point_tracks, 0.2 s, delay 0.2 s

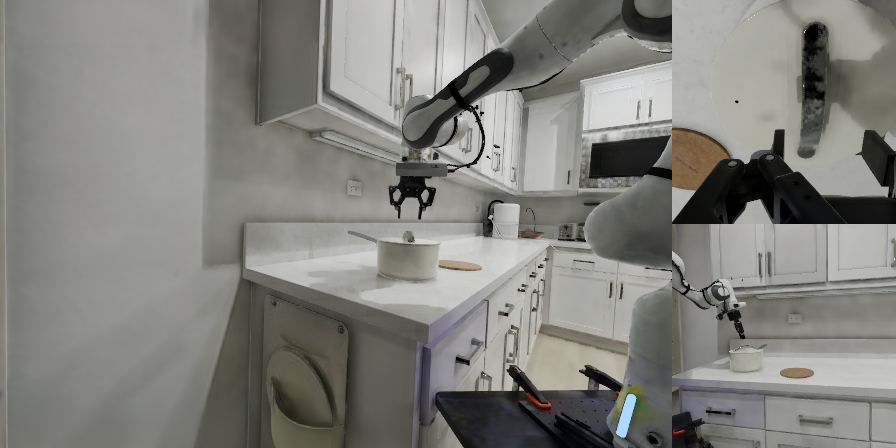R 234 -25 864, 1 94 34, -99 -4 14, 58. Camera 192, 4 -100 -4
0: (412.3, 178.6, 0.823)
1: (421.8, 216.5, 0.858)
2: (396.7, 215.6, 0.869)

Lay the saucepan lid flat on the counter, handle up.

0: (411.9, 191.5, 0.839)
1: (419.7, 228.3, 0.874)
2: (397.4, 227.3, 0.884)
